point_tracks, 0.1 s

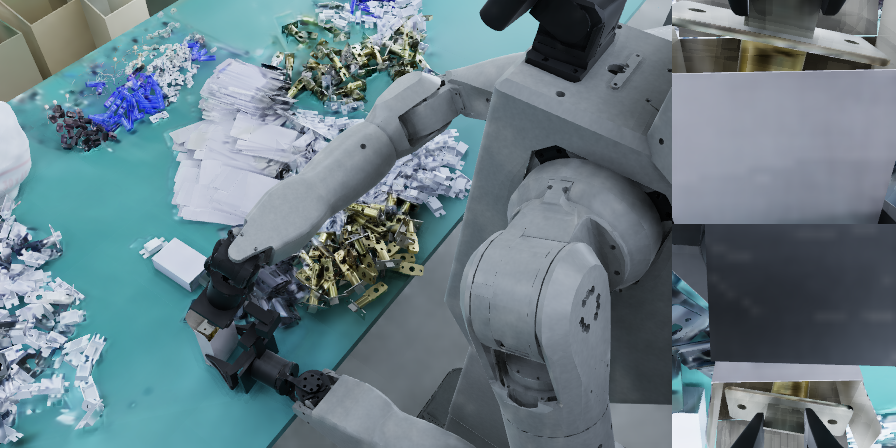R -215 166 1131, -30 53 79, -44 66 -61, 18. L -215 226 1200, -84 -34 41, 53 -66 53, 70. Camera 1113, 0 -63 -77
0: (226.7, 286.8, 1.035)
1: (221.9, 309.2, 1.142)
2: (209.9, 325.2, 1.119)
10: (273.5, 371.2, 1.151)
11: (237.2, 325.7, 1.224)
12: (207.5, 361.8, 1.176)

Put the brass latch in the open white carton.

0: (226.6, 287.0, 1.036)
1: (219.0, 313.1, 1.137)
2: (212.8, 321.5, 1.125)
10: (274.2, 372.1, 1.150)
11: (237.5, 327.4, 1.224)
12: (209.0, 362.0, 1.178)
